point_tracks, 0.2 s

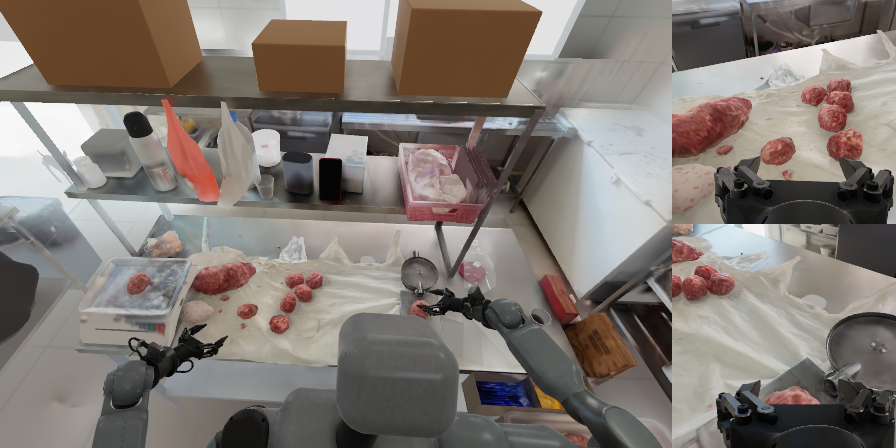R 342 289 1162, -57 5 82, 71 -48 52, 88. L -394 351 984, 35 -13 93, 90 33 -30, 89. Camera 1145, 1 -70 -72
0: (451.8, 303.8, 1.064)
1: (416.4, 307.3, 1.134)
2: (431.8, 290.3, 1.191)
10: (186.0, 350.2, 0.873)
11: (229.1, 338.4, 0.968)
12: (203.1, 323.9, 1.000)

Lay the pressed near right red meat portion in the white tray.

0: (461.4, 312.4, 1.038)
1: (425.5, 317.7, 1.110)
2: (440.5, 298.8, 1.166)
